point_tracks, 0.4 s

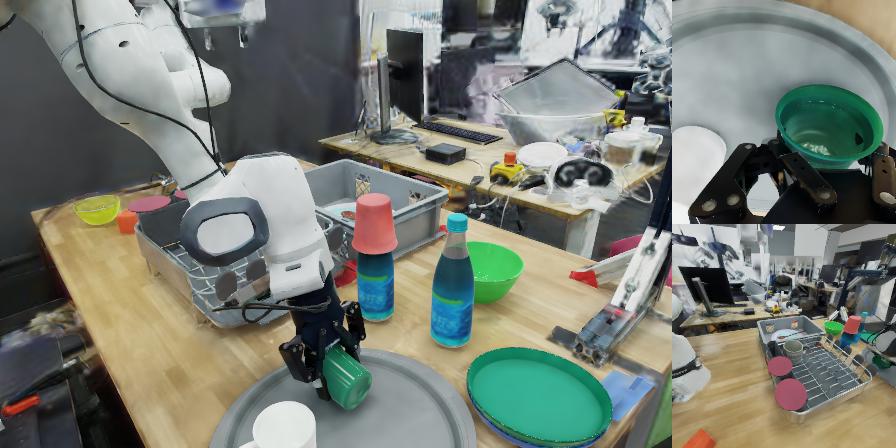R 6 230 658, 29 94 19, 69 -35 64, 63. Camera 515, -6 -90 -42
0: (315.4, 307.3, 0.634)
1: (319.7, 397.8, 0.631)
2: (358.6, 365.5, 0.684)

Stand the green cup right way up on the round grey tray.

0: (310.6, 283.8, 0.613)
1: (325.3, 369.2, 0.623)
2: (346.2, 352.9, 0.650)
